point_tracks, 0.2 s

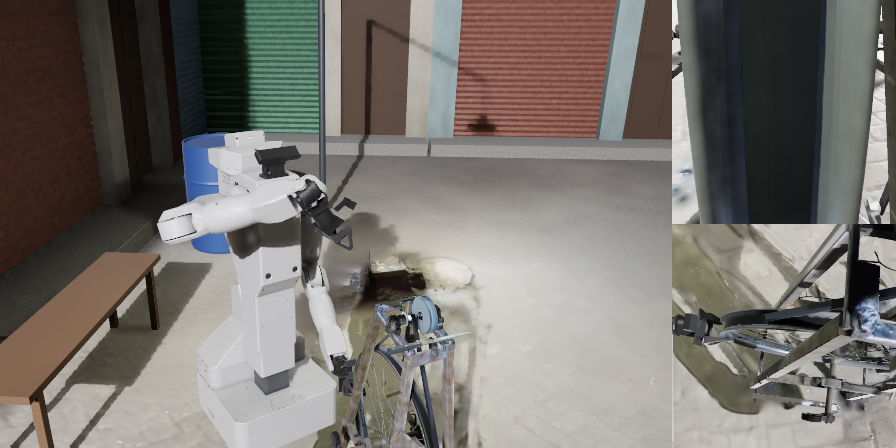R 18 56 1820, 49 69 54, 48 30 -82, 90. L 89 655 2270, 35 31 -88, -94 13 -33, 40. Base. Head 0 41. Camera 1840, 0 -94 -34
0: (322.3, 215.2, 1.755)
1: (333.3, 236.6, 1.865)
2: (350.8, 248.2, 1.775)
10: (347.8, 377.5, 2.376)
11: (352.1, 396.3, 2.261)
12: (366.5, 392.8, 2.280)
base: (0.000, 0.000, 0.000)
head: (0.000, 0.715)

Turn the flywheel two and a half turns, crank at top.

0: (322.3, 215.2, 1.755)
1: (333.3, 236.5, 1.865)
2: (350.8, 248.2, 1.775)
10: (347.9, 368.2, 2.362)
11: (353.0, 389.2, 2.252)
12: (365.9, 386.1, 2.269)
base: (0.000, 0.000, -0.001)
head: (0.000, 0.714)
